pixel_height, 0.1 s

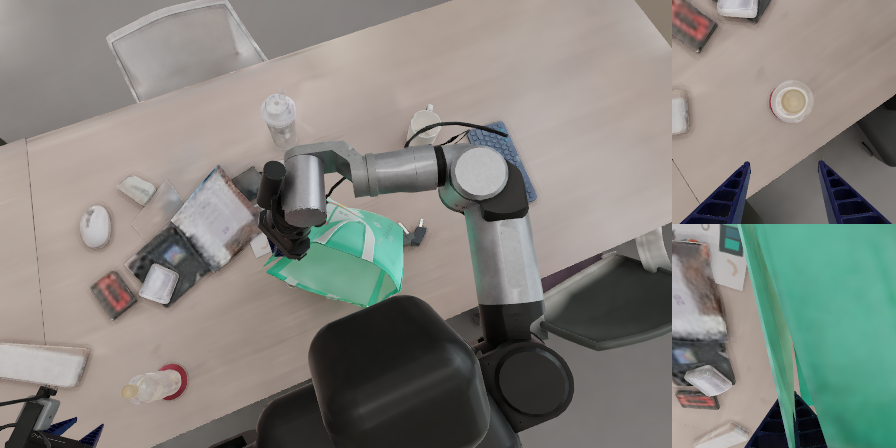R -131 863 192, -25 96 -13, 70 9 -71, 4. L -452 796 -141, 8 93 37, 98 0 -22, 50. Camera 1119, 0 96 29, 100 0 0

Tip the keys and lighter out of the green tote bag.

R268254263487514505496 L086425323500500500501
